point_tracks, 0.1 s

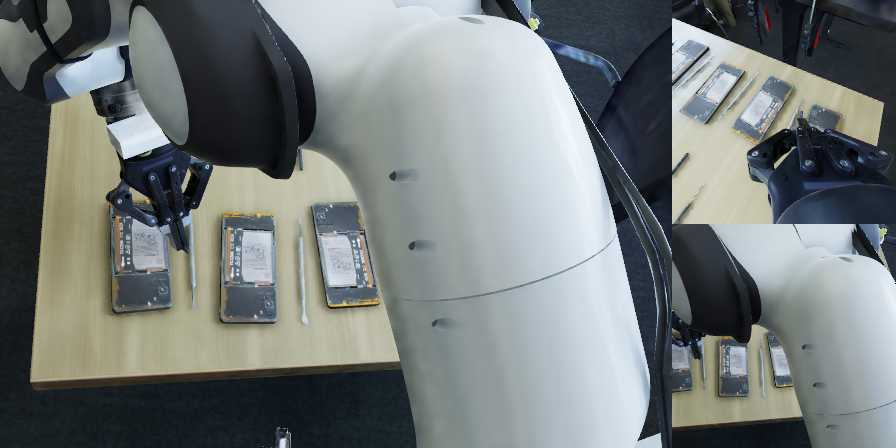R -191 17 922, 18 88 44, -81 38 -44, 4. Camera 850, 19 -54 -82
0: (149.7, 146.2, 0.870)
1: (187.1, 234.1, 0.927)
2: (169.0, 242.0, 0.917)

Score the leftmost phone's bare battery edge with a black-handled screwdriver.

0: (150.2, 144.5, 0.871)
1: (185.9, 233.1, 0.928)
2: (171.0, 239.6, 0.919)
